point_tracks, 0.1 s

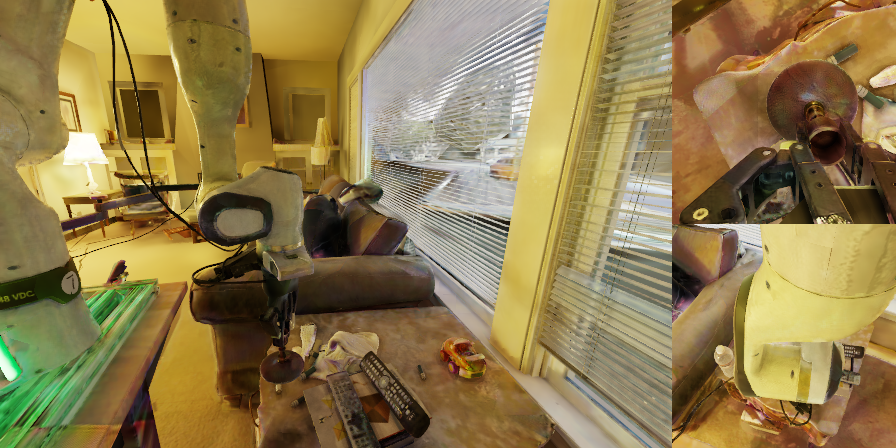R -114 235 574, -4 96 27, 23 -25 94, 28. Camera 579, 2 -96 -27
0: (280.9, 284.1, 0.542)
1: (276.7, 343.2, 0.552)
2: (286.3, 328.5, 0.597)

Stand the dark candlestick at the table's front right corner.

0: (281.2, 292.9, 0.503)
1: (280.8, 351.1, 0.526)
2: (285.1, 344.2, 0.545)
